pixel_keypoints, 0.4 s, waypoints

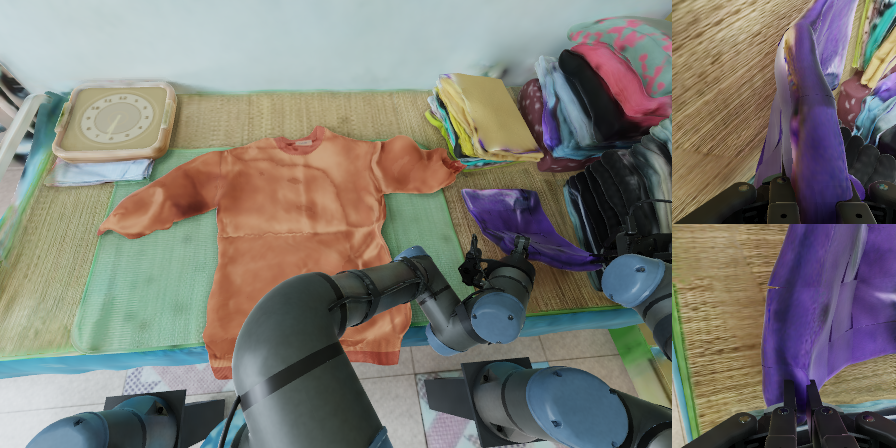R 594 79 694, -5 15 99, -3 -99 15, 9. L 445 63 733, 58 -32 75, -3 -93 -37, 17. Camera 781, 4 -45 -89

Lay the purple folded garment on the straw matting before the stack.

R794570575745581561744568561 L665595568674560568673570557
